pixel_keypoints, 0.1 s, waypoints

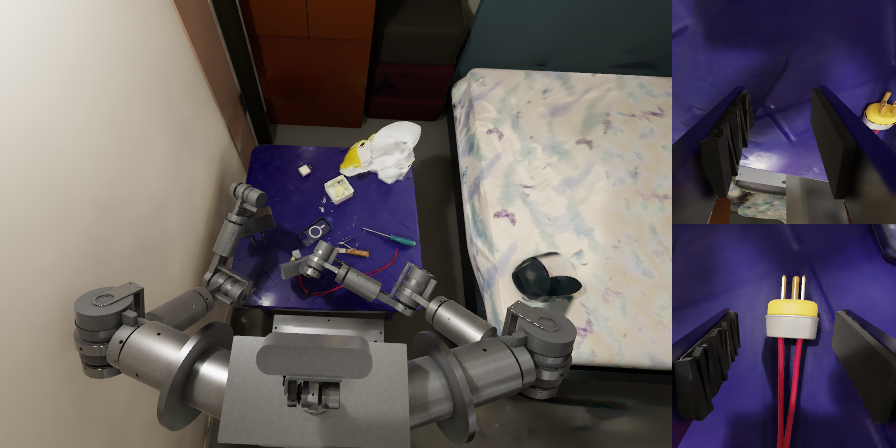R -169 155 1398, -30 -2 95, 92 -28 28, 47. L -310 77 1376, 9 65 75, 95 -28 13, 30. Camera 1398, 1 -40 -92

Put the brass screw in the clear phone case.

R468552501456550502468545500 L417499500432524501418532500
